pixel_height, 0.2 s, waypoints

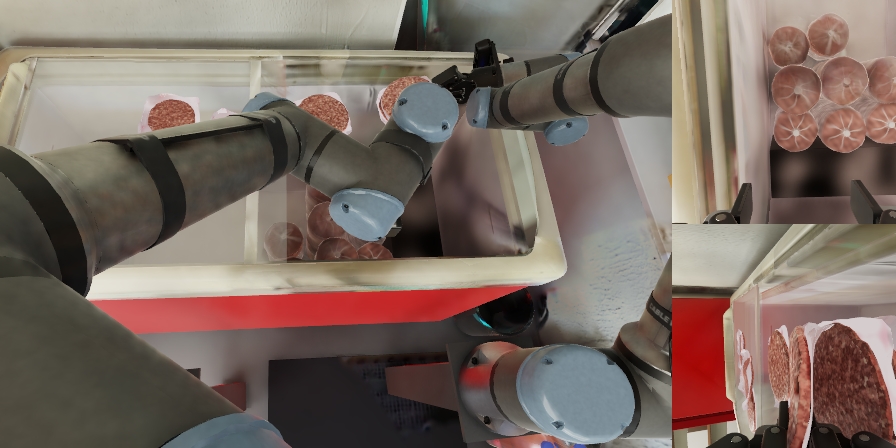R 233 694 571, -95 31 -1, 31 95 0, 12. L 134 682 290, 0 100 1, -4 -1 100, 70. Camera 722, 7 93 36, 100 -7 0

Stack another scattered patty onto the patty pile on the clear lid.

R417099020500500497500 L379211040500500500499
